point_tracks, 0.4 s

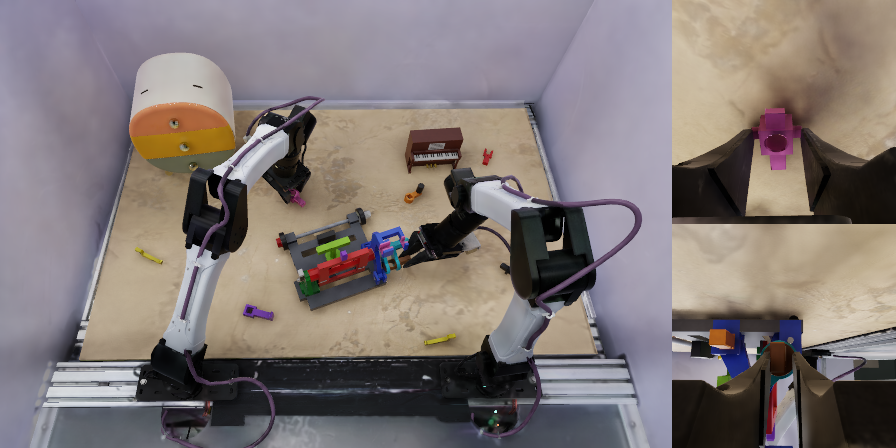R 162 80 997, -47 57 67, 35 82 -45, 17. L -114 -81 1124, -20 31 93, 67 -65 36, 39. Camera 966, 0 -49 -87
0: (442.5, 229.5, 0.917)
1: (405.0, 252.5, 1.006)
2: (412.1, 266.8, 0.989)
10: (296.3, 171.9, 1.013)
11: (299.2, 184.8, 1.135)
12: (282.6, 199.5, 1.114)

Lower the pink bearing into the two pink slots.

0: (451.2, 219.9, 0.886)
1: (411.8, 244.3, 0.975)
2: (419.0, 258.7, 0.959)
10: (296.0, 163.8, 0.978)
11: (293.5, 181.8, 1.094)
12: (287.7, 186.9, 1.087)
